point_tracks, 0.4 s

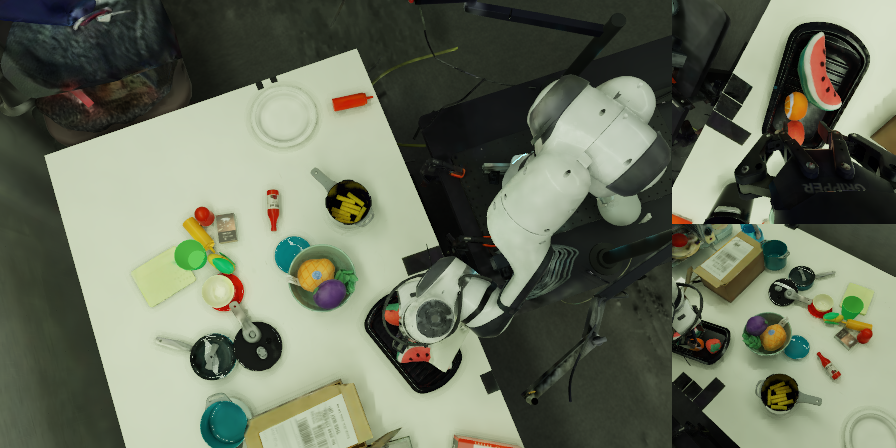R 173 247 1357, -2 22 98, -53 82 -19, 57. Camera 1452, 0 -21 -98
0: (415.2, 323.8, 1.240)
1: (415.5, 312.4, 1.364)
2: (399.3, 339.6, 1.349)

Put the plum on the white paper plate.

0: (372.2, 304.1, 1.197)
1: (369.0, 288.1, 1.324)
2: (369.4, 327.7, 1.304)
